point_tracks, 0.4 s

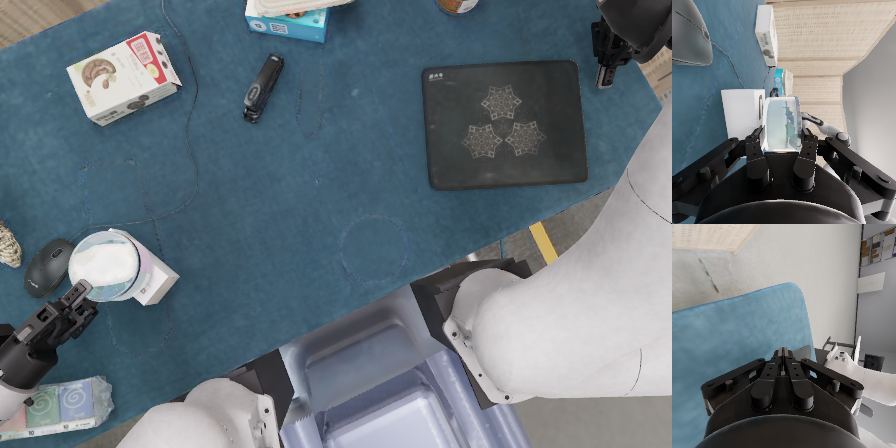R 460 -253 781, 10 80 59, 0 59 -81, 1. L -373 102 694, 65 -74 16, 3 -18 -98, 52. Camera 799, -1 -11 -99
0: (624.7, -0.9, 0.711)
1: (602.5, 73.7, 0.790)
2: (608.5, 77.9, 0.773)
10: (30.9, 353.8, 0.675)
11: (78.3, 290.6, 0.659)
12: (101.7, 292.2, 0.730)

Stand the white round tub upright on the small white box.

0: (616.8, 4.8, 0.731)
1: (596.0, 76.9, 0.810)
2: (601.1, 80.8, 0.794)
10: (36.0, 350.9, 0.692)
11: (89.5, 290.1, 0.696)
12: (99.2, 290.6, 0.727)
